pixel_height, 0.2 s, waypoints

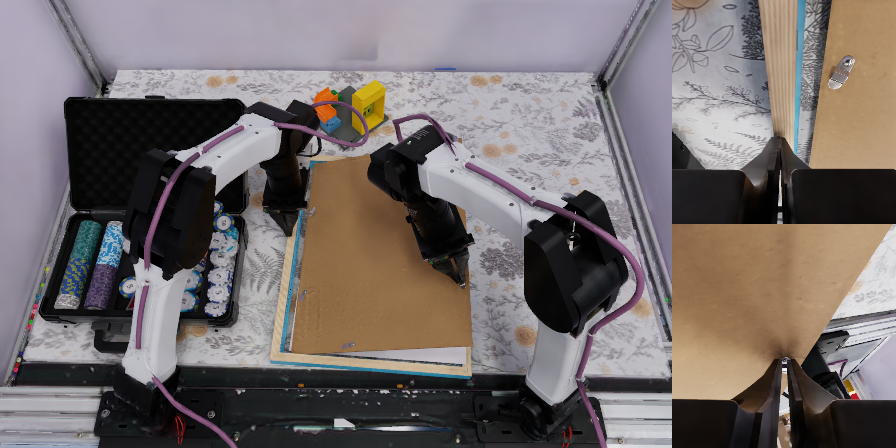R 179 805 387, 37 93 -6, 91 -35 20, 7. L -107 896 527, 5 100 -2, 99 -5 -11, 0. Camera 929, -2 86 51, 100 2 0

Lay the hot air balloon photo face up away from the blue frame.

R469269139502500497493 L289229026499500502500
